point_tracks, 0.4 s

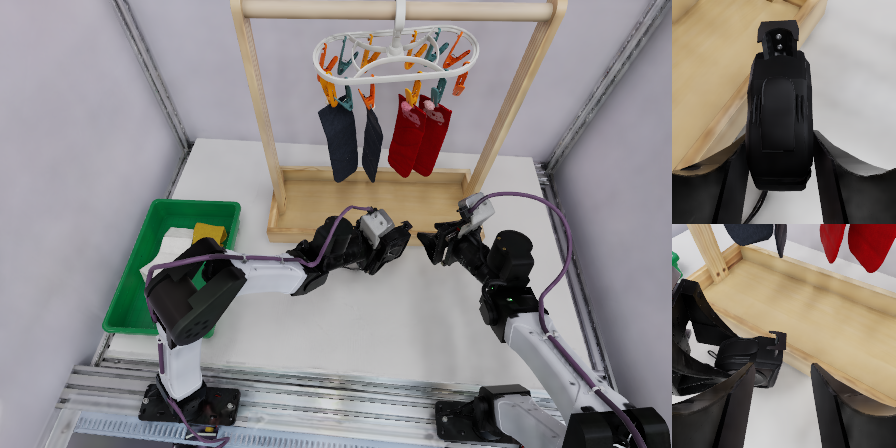R 201 14 802, -52 -61 59, 85 -41 33, 43. L 115 56 893, 83 -22 51, 49 71 -50, 44. Camera 889, -1 -56 -83
0: (472.2, 268.9, 0.730)
1: (419.0, 236.6, 0.791)
2: (442.0, 224.3, 0.812)
10: (343.2, 261.1, 0.831)
11: (392.4, 257.8, 0.877)
12: (377.3, 237.6, 0.909)

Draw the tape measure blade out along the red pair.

0: (469.3, 262.4, 0.728)
1: (417.0, 228.5, 0.786)
2: (440.6, 216.3, 0.806)
10: (349.5, 259.0, 0.828)
11: (395.1, 242.9, 0.872)
12: (390.1, 236.6, 0.882)
